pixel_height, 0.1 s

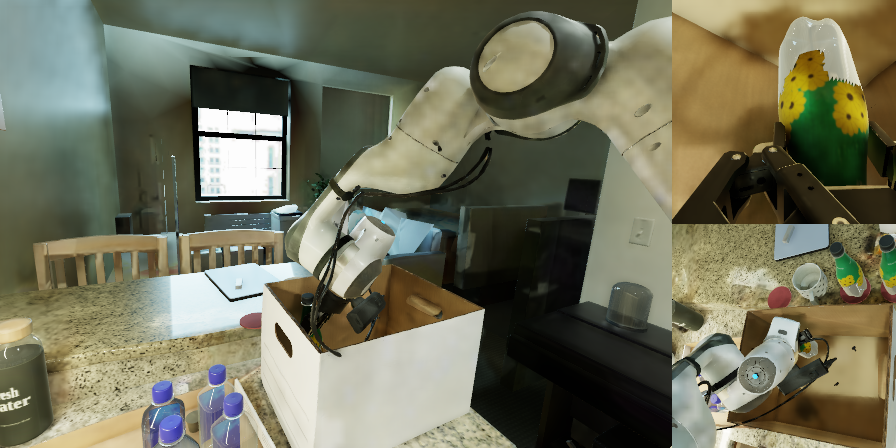R -50 418 730, -42 87 27, -50 3 -87, 59. Camera 549, 1 19 98, 100 -4 0

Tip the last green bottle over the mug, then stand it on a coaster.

R319303216504493490460
